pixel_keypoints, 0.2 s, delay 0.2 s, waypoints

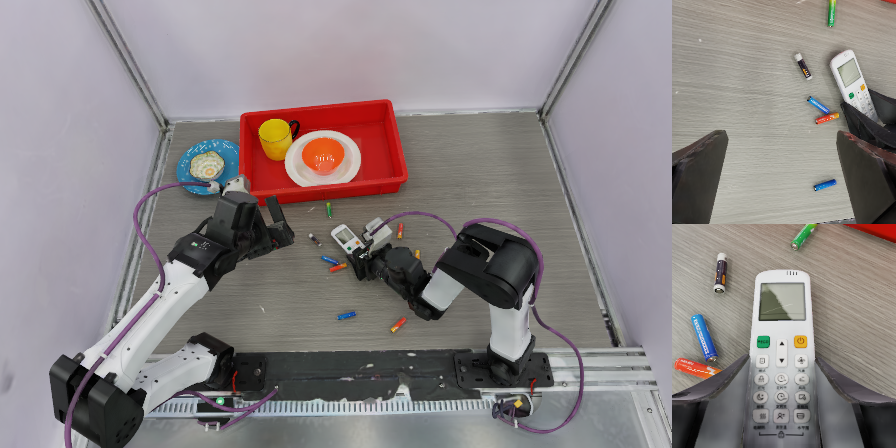R 55 68 1032, -59 -50 64, 79 -52 32, 47. L -140 31 898, 19 -23 95, 91 -32 -26, 87. Camera 947, -4 -50 -86

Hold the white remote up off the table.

R557582517515550510532529507
